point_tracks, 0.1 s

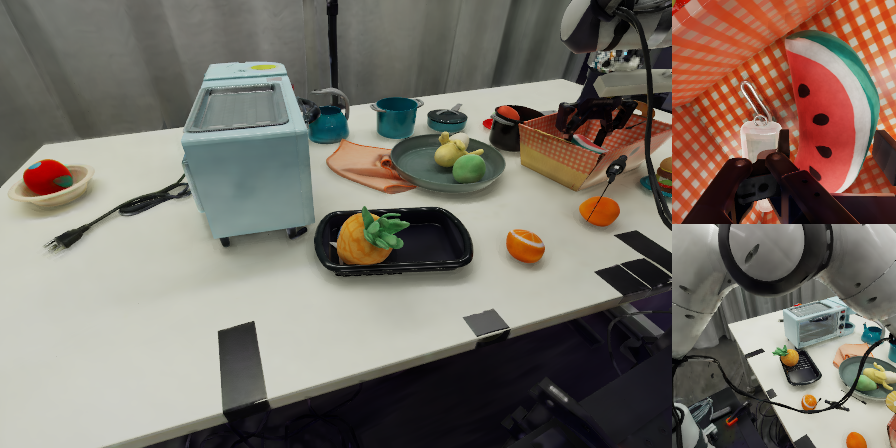R 564 -183 756, 11 76 64, -99 2 15, 64. Camera 388, -3 -79 -62
0: (602.9, 91.0, 0.679)
1: (601.9, 143.3, 0.749)
2: (561.8, 145.2, 0.762)

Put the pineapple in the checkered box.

0: (613.8, 63.6, 0.640)
1: (611.7, 121.7, 0.710)
2: (569.5, 124.1, 0.722)
